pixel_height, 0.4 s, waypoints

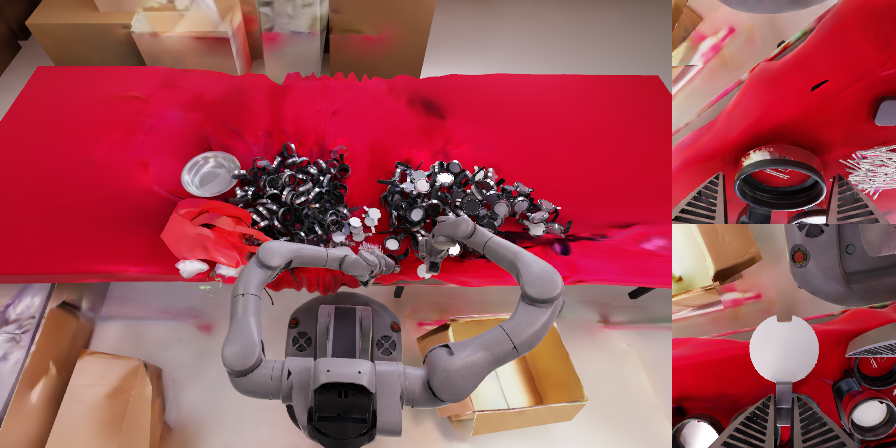R 341 1292 654, 6 97 24, -98 0 21, 12. L 215 1403 694, 40 80 45, -76 1 65, 85. Camera 1425, 0 85 53, 100 0 0

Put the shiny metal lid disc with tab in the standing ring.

R427258133500500500494 L388262043500500500499
